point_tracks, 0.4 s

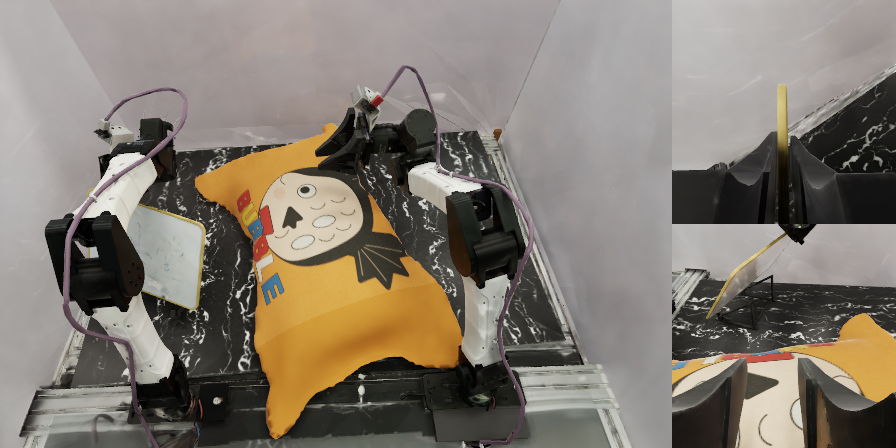R -28 -141 804, -99 8 -13, -14 -81 57, 36. L -514 -58 860, -94 12 33, 28 -29 92, 6. Camera 882, -3 -57 -82
0: (379.0, 152.3, 0.819)
1: (324.1, 165.5, 0.788)
2: (320.9, 146.3, 0.819)
10: (146.0, 189.4, 0.821)
11: (108.8, 196.4, 0.872)
12: (99.0, 199.0, 0.848)

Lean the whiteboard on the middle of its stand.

0: (379.0, 152.4, 0.819)
1: (324.2, 165.6, 0.788)
2: (320.9, 146.3, 0.820)
10: (146.0, 195.8, 0.835)
11: (103.5, 208.8, 0.870)
12: (96.6, 210.0, 0.850)
